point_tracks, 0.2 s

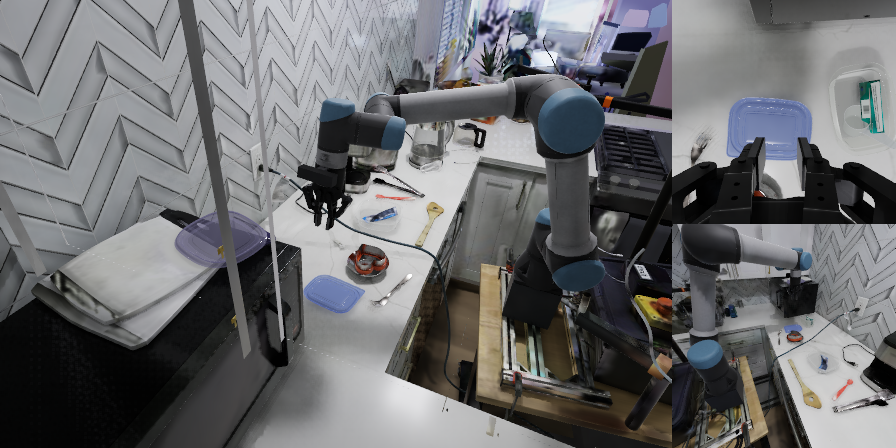R -31 -8 1055, -12 88 47, -88 -31 35, 24. Camera 875, 0 -82 -57
0: (329.3, 177.3, 0.999)
1: (331.6, 223.4, 1.047)
2: (316.5, 218.1, 1.062)

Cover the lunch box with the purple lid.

0: (308.6, 167.4, 0.899)
1: (308.6, 220.3, 0.938)
2: (293.1, 213.7, 0.957)
